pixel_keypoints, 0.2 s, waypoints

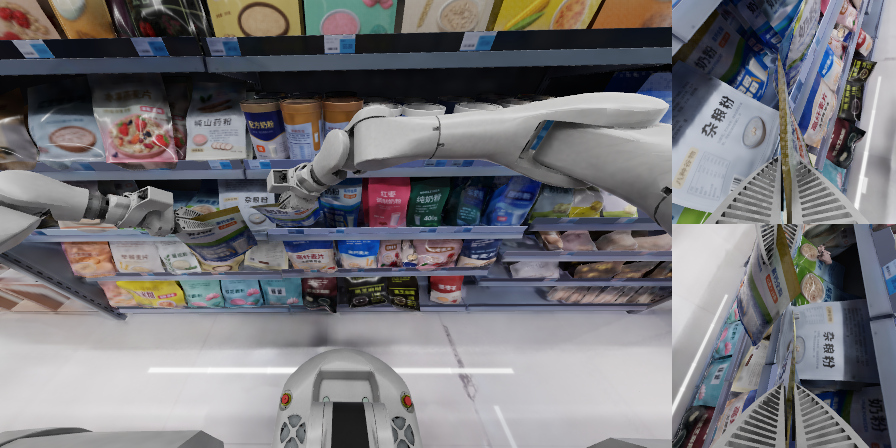R -177 -61 614, -59 21 78, -13 -98 17, 6. L -417 1 636, 47 15 87, 36 87 -35, 7. Base. Camera 618, -2 -75 -66

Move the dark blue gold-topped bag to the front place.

R463451517447474514447467512 L334491501378503503377497498 B500500500
